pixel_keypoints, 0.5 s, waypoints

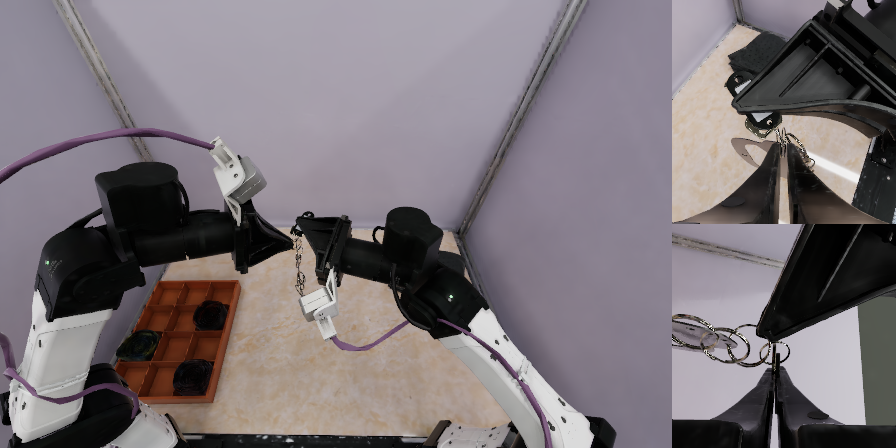R -57 3 472, -96 -20 21, -7 -55 -83, 4. L -80 25 449, 87 -13 48, 45 63 -63, 4. Camera 857, 2 -70 -71

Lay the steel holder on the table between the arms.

R532512527462503499461495508 L367544491452529490448517484
